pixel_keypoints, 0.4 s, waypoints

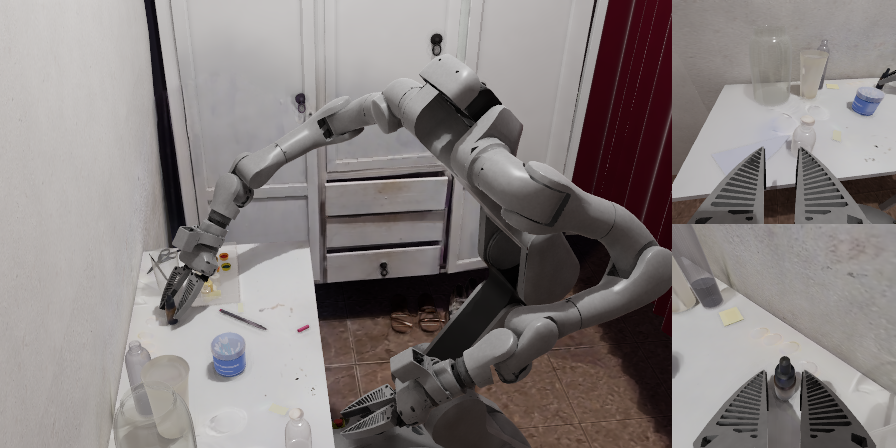R -411 211 1917, -46 89 -4, -76 -37 54, 45. L 26 386 1491, -83 45 32, 1 -56 83, 41. Base. Camera 1299, 0 -83 -56

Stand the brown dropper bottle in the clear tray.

R357564500340633503330623496 L566761500513776502514817498 B500500500
